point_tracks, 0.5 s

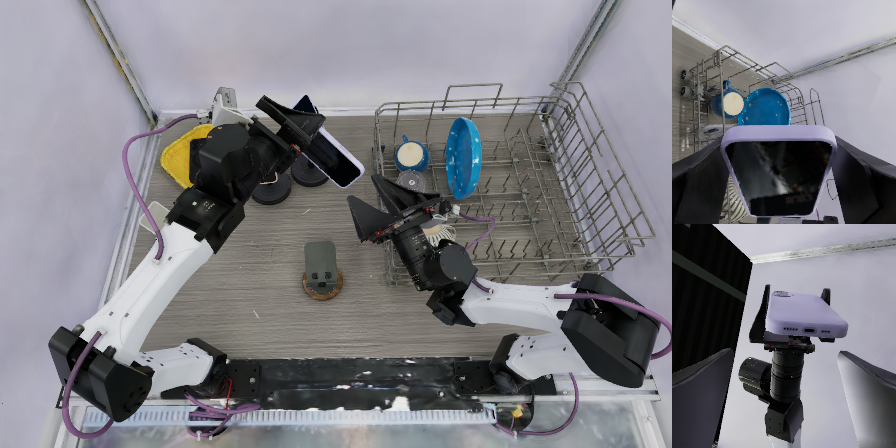R 55 -56 765, -43 -89 12, -41 31 86, 86. L -55 -164 770, 40 -72 56, 50 -34 -80, 76. Camera 968, -1 -50 -87
0: (398.5, 253.7, 0.750)
1: (383.0, 179.5, 0.719)
2: (354.3, 202.4, 0.811)
10: (271.5, 175.6, 0.702)
11: (317.4, 115.7, 0.731)
12: (293.4, 143.8, 0.808)

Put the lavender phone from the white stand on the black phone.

0: (397.1, 251.0, 0.748)
1: (381.7, 176.4, 0.716)
2: (353.3, 199.4, 0.809)
10: (274.9, 174.5, 0.698)
11: (317.3, 118.7, 0.734)
12: (305.4, 134.5, 0.781)
